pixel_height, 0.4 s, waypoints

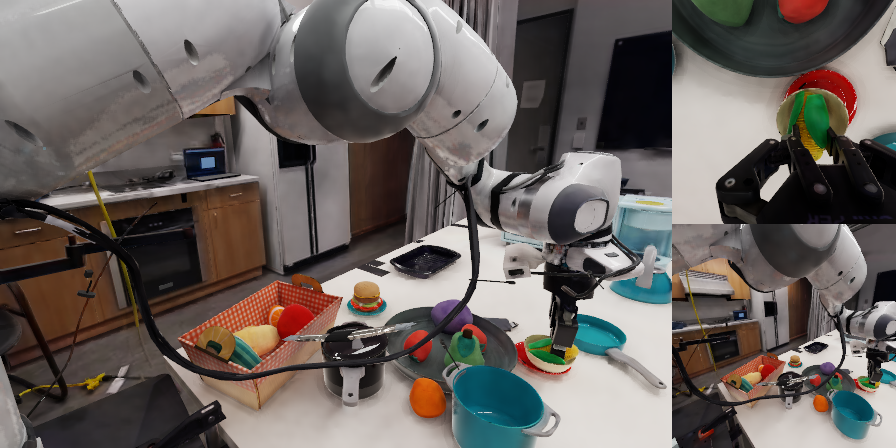R 387 388 522, -1 100 0, 47 0 88, 31. Camera 433, -1 26 96, 100 3 0

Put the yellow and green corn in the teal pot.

R560317113500481500469
